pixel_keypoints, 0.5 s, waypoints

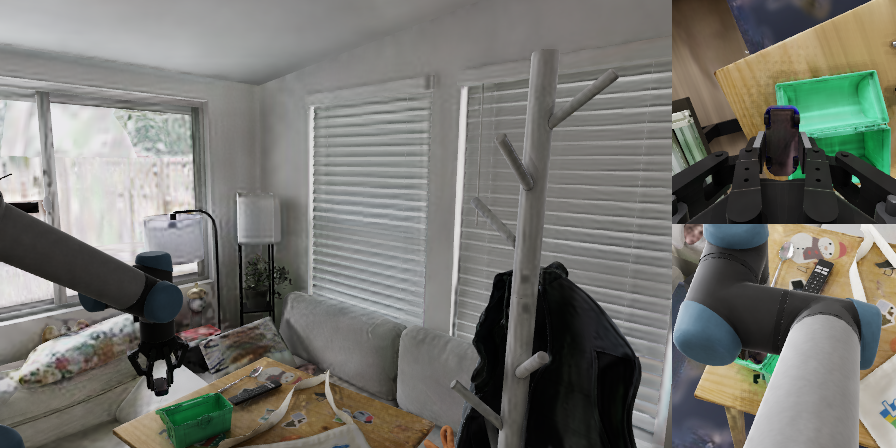R -411 365 1007, -1 99 14, 87 -6 49, 28. Camera 632, 1 -99 -14

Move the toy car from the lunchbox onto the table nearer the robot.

R295698515293772519301766511
